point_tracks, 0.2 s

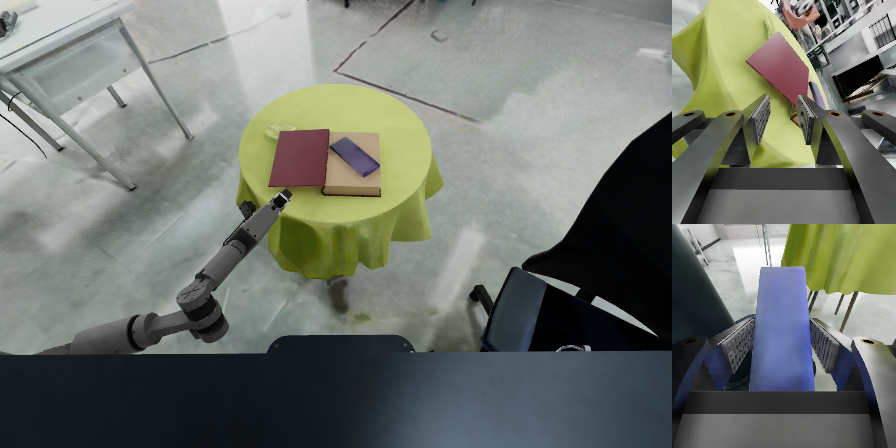R 224 384 677, -65 -27 71, 68 -63 39, 57. L -133 -60 707, 27 -53 81, 64 -52 -56, 31. Base. Camera 656, -2 -52 -85
0: (483.9, 427.4, 0.592)
1: (422.7, 402.2, 0.663)
2: (440.7, 374.5, 0.692)
10: (257.7, 225.6, 0.610)
11: (287.3, 193.4, 0.693)
12: (276.2, 205.2, 0.721)
base: (0.000, 0.000, 0.000)

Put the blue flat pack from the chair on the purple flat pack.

0: (479.6, 423.3, 0.594)
1: (423.2, 392.8, 0.670)
2: (431.0, 379.6, 0.684)
10: (257.7, 225.8, 0.610)
11: (287.5, 193.3, 0.692)
12: (276.0, 205.5, 0.721)
